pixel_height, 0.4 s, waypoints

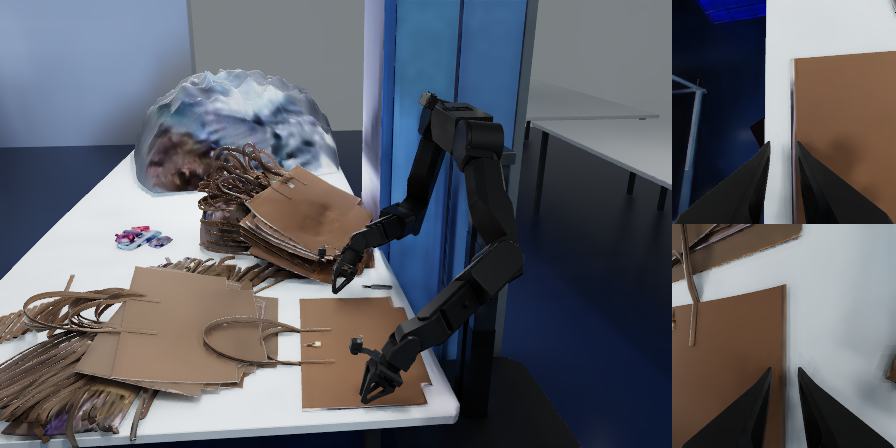R -2 853 1729, -43 84 -33, -8 34 94, 29. L 67 841 1162, -58 81 -13, -7 11 99, 29. Camera 884, 0 34 94, 100 0 0

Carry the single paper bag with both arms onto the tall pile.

R334295016500501498501 L361403019503501498501
